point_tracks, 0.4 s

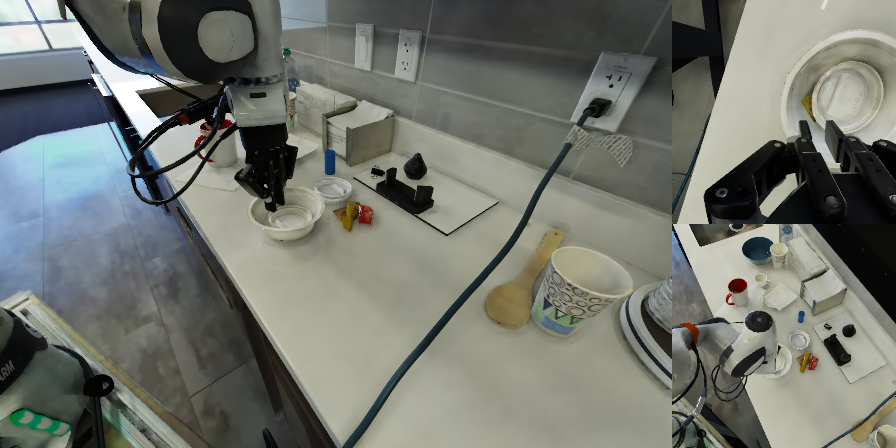R -112 -41 543, -1 77 64, 50 -55 67, 17. Camera 404, -1 -78 -63
0: (265.3, 138.2, 0.467)
1: (267.8, 206.4, 0.531)
2: (280.9, 196.3, 0.556)

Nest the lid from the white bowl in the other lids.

0: (266.5, 149.8, 0.486)
1: (268.8, 214.5, 0.549)
2: (281.4, 204.4, 0.574)
